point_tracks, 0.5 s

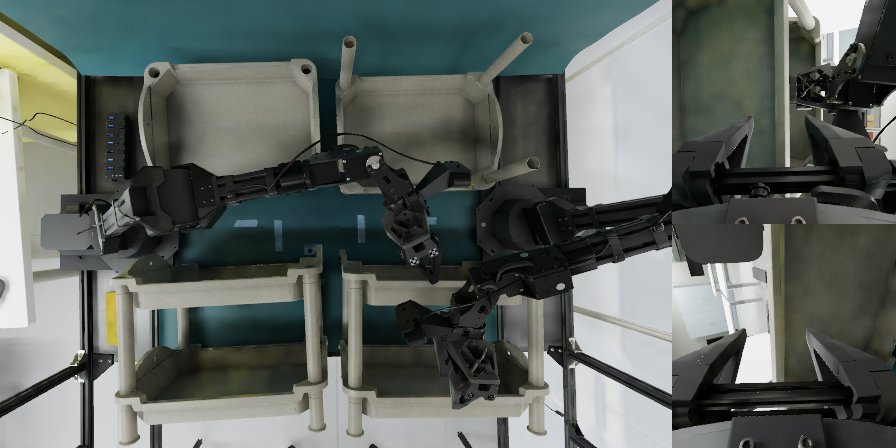R 195 275 571, -11 91 40, -2 -40 92, 58. L 159 76 579, 49 79 36, 3 40 -92, 54. Camera 857, 3 -3 -100
0: (470.8, 331.2, 0.523)
1: (459.8, 407.7, 0.535)
2: (444.5, 368.7, 0.606)
10: (398.8, 211.9, 0.536)
11: (435.0, 280.2, 0.545)
12: (422.9, 257.7, 0.613)

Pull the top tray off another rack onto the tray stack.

0: (466.6, 346.7, 0.538)
1: (456.5, 421.4, 0.548)
2: (441.9, 381.8, 0.620)
10: (398.8, 229.9, 0.546)
11: (434.6, 296.9, 0.554)
12: (422.8, 272.8, 0.623)
